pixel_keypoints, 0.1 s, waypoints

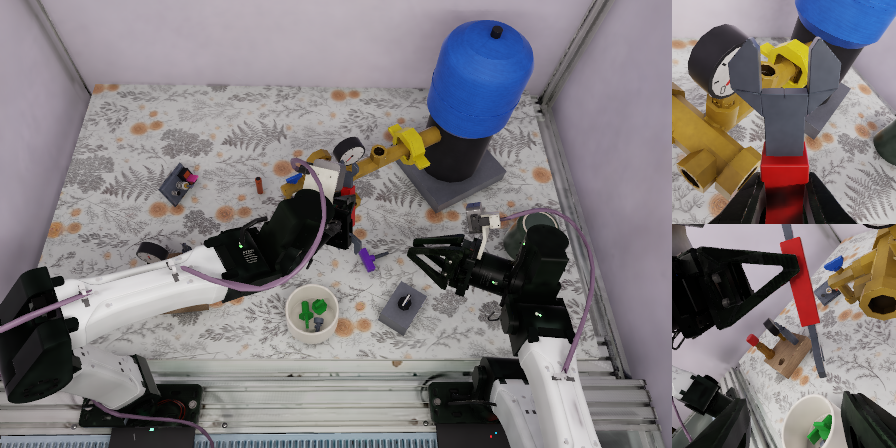R 133 40 807, -91 -31 27, 36 -26 90, 43. L 15 -41 825, 48 -47 74, 88 24 -42, 18. Camera 956, 4 -49 -87

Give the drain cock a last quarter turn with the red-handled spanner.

R657576504578549499587531506 L487520485518482514507485504
